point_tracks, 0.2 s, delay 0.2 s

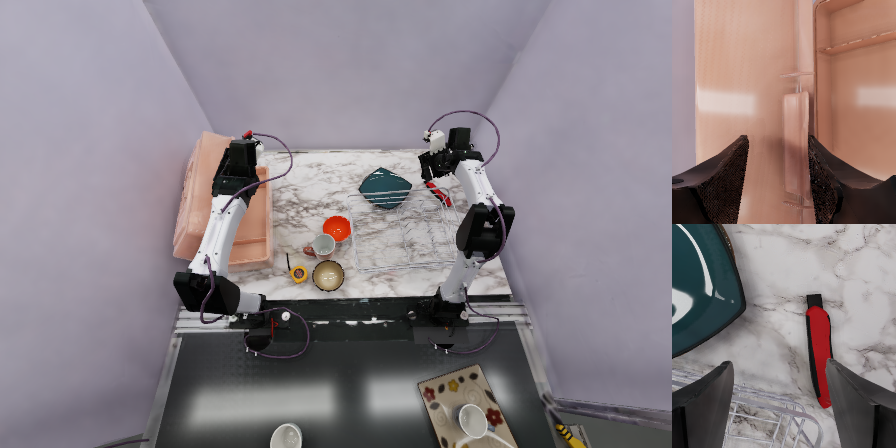R 363 -201 1012, -19 -19 96, 90 -43 9, 64. L -342 -151 820, -53 -39 75, 71 28 65, 43. Camera 950, 0 -49 -87
0: (449.1, 171.8, 0.897)
1: (421.0, 176.2, 1.009)
2: (439.8, 167.2, 1.016)
10: (235.9, 186.5, 0.730)
11: (235.9, 179.5, 0.841)
12: (216.1, 171.4, 0.800)

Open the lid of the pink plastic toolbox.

0: (455.0, 168.6, 0.937)
1: (427.9, 179.4, 1.049)
2: (443.9, 168.8, 1.061)
10: (207.3, 184.3, 0.701)
11: (217.1, 178.5, 0.817)
12: (195.0, 172.3, 0.785)
